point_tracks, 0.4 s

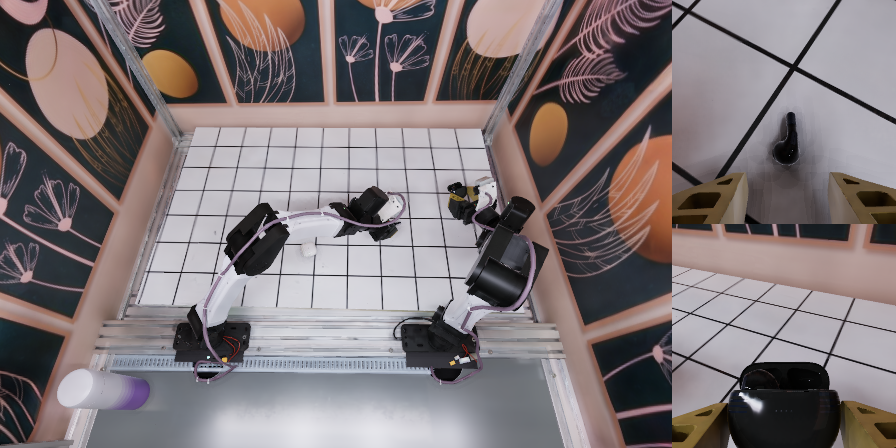R 357 -87 972, -40 -66 64, 91 -36 20, 50. L 161 -2 1044, 62 5 79, 49 75 -44, 34. Camera 947, -2 -49 -87
0: (489.4, 221.1, 0.896)
1: (450.4, 197.9, 0.965)
2: (470.8, 189.7, 0.979)
10: (366.9, 221.0, 0.950)
11: (393.1, 230.0, 1.033)
12: (383.3, 216.9, 1.056)

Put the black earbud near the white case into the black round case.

0: (489.4, 221.1, 0.896)
1: (452.3, 197.1, 0.967)
2: (469.0, 190.4, 0.978)
10: (367.1, 220.3, 0.950)
11: (393.6, 228.9, 1.032)
12: (383.4, 215.7, 1.056)
